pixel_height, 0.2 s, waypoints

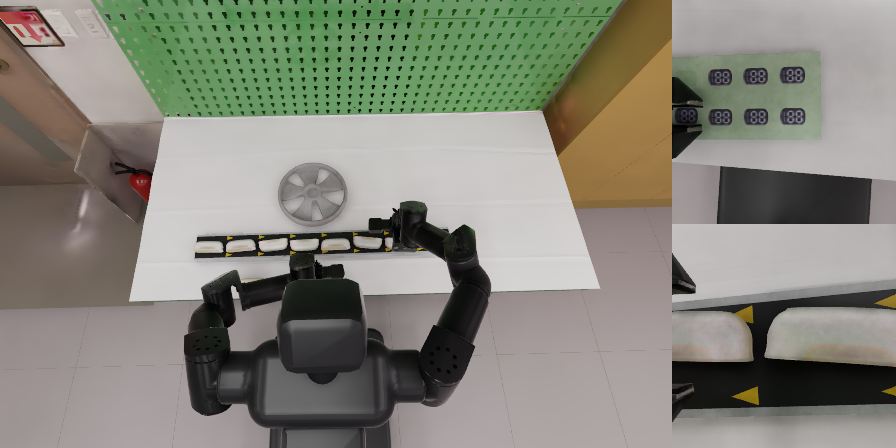R 255 1353 523, 5 100 0, 4 -1 100, 64. L -92 1410 365, 0 100 1, 8 1 -100, 12. Camera 1427, 1 92 40, 100 -1 0

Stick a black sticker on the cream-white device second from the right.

R398244056500499500501 L309283039499500499488
